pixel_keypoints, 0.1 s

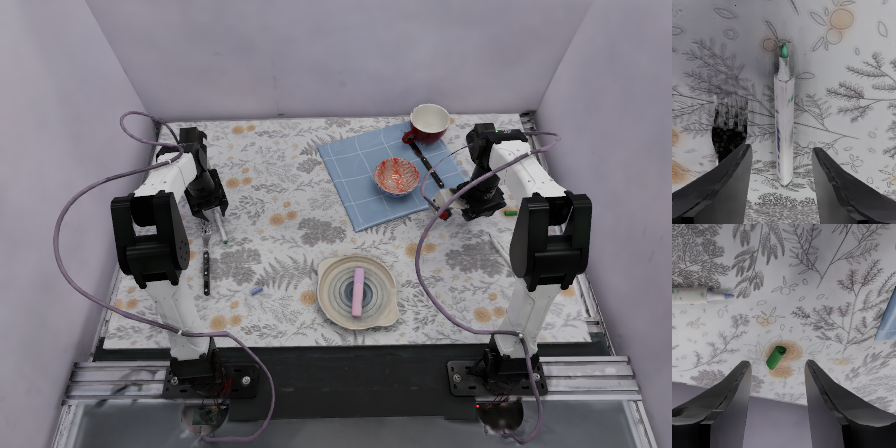R 354 -37 1011, 4 51 86, -39 -78 49, 31. L -312 -28 1070, -8 30 95, 92 -34 19, 36. Camera 943, -3 -52 -86

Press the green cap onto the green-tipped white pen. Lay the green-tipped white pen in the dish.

R677423513665480513657458510 L369458500390477501367490499
